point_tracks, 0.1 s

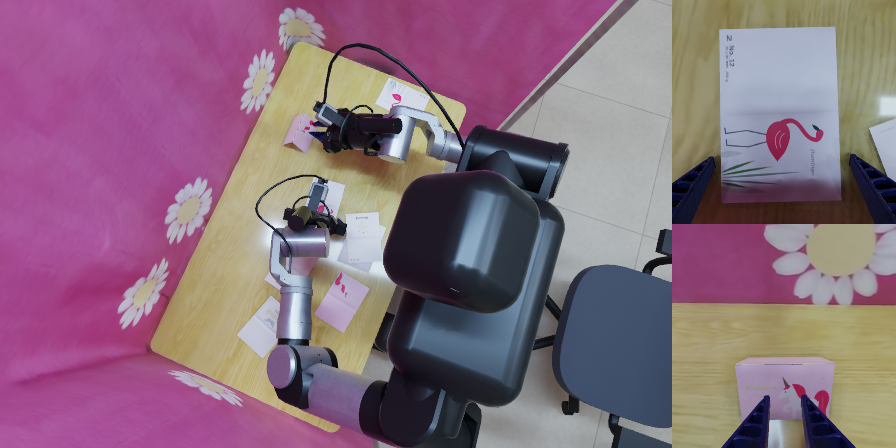R -62 -261 1162, -77 -20 60, 36 -92 16, 24. L -46 -26 1197, 13 -28 95, 96 27 -6, 103. Camera 1193, -1 -17 -99
0: (347.8, 131.6, 1.089)
1: (310.2, 135.8, 1.158)
2: (316.2, 121.5, 1.165)
10: (311.7, 227.1, 1.083)
11: (340.7, 220.6, 1.193)
12: (298.9, 209.1, 1.200)

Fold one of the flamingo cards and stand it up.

0: (347.7, 131.5, 1.089)
1: (310.2, 135.7, 1.158)
2: (316.1, 121.5, 1.165)
10: (311.8, 227.4, 1.085)
11: (340.8, 220.8, 1.196)
12: (298.9, 209.3, 1.203)
